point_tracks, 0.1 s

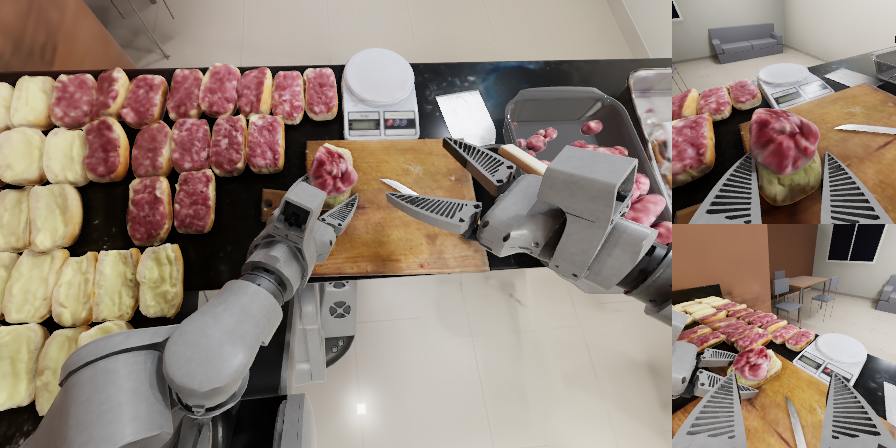R 128 -80 388, -64 -49 60, 71 -66 22, 119. L -10 -64 491, 30 -56 77, 91 42 -5, 86. Camera 494, 4 -27 -96
0: (503.7, 206.0, 0.316)
1: (390.2, 200.4, 0.372)
2: (450.3, 142.4, 0.403)
10: (305.8, 226.0, 0.398)
11: (356.0, 201.9, 0.489)
12: (305.3, 178.7, 0.494)

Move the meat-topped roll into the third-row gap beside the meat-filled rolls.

0: (503.7, 206.0, 0.316)
1: (390.2, 200.5, 0.372)
2: (450.4, 142.4, 0.403)
10: (305.4, 224.3, 0.398)
11: (355.9, 200.3, 0.488)
12: (304.9, 177.1, 0.493)
